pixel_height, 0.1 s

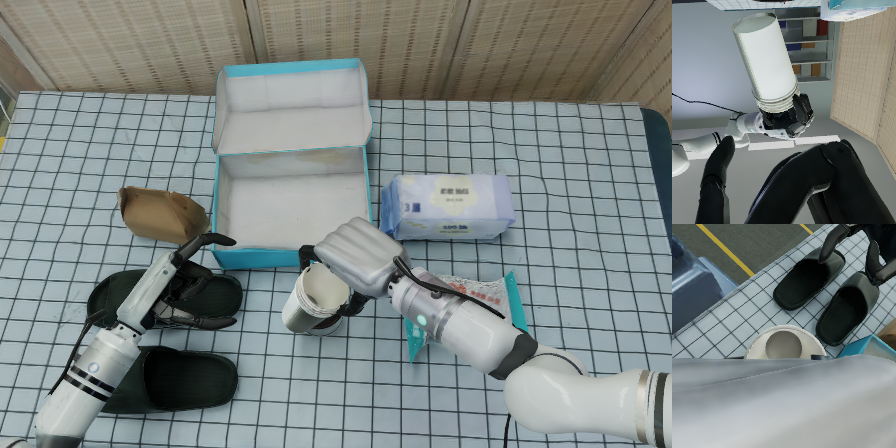R -20 645 174, -56 77 -32, -64 -16 75, 63, tips -23 84 128, -37 135 142, -31 78 85, -43 79 67, -60 77 59. L -151 636 178, 100 -5 6, -6 -5 100, 96, tips 15 72 140, 25 154 146, 30 81 88, 41 81 70, 55 84 57. Camera 870, -1 92 38, 100 1 0

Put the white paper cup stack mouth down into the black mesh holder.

R329291225491508516496t500499500i500501500
